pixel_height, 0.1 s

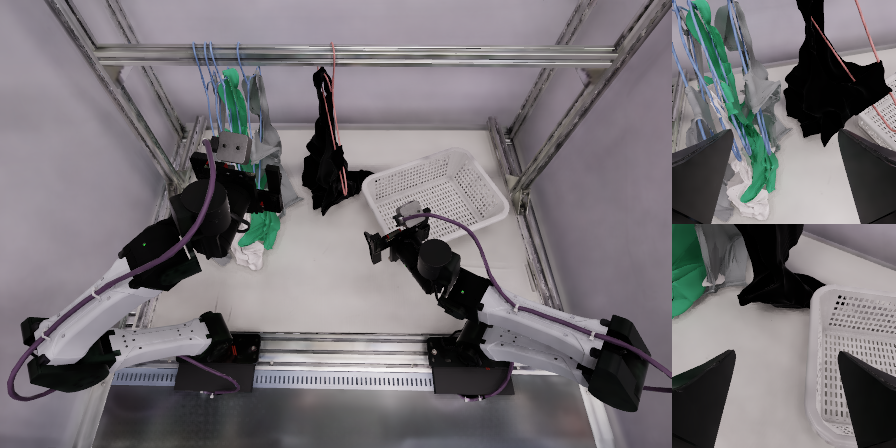R 102 735 415, -47 13 87, 88 -4 48, 88. L -158 537 420, 18 13 98, 98 4 -19, 88. Camera 957, -1 87 50, 100 1 0

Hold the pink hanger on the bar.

R373216251518502515500 L262154451508492494500
